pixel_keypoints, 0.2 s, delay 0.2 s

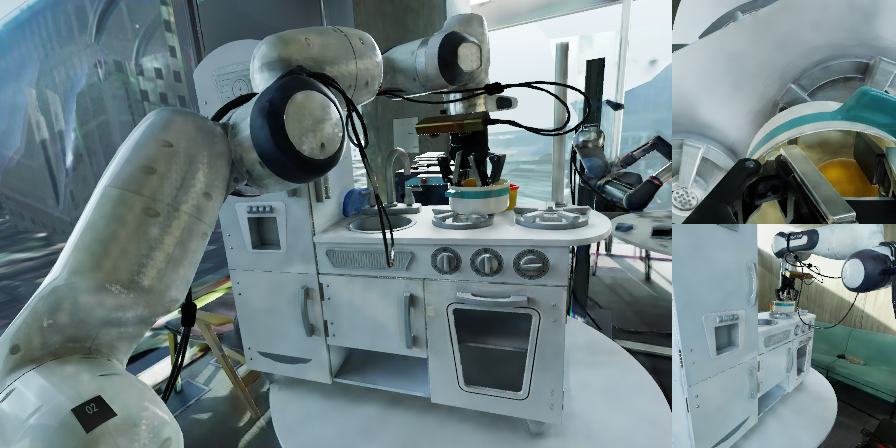R 284 -54 780, 13 96 25, -67 -11 74, 46. Camera 220, -10 -97 -24

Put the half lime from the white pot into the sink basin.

R630375495646462501620461494
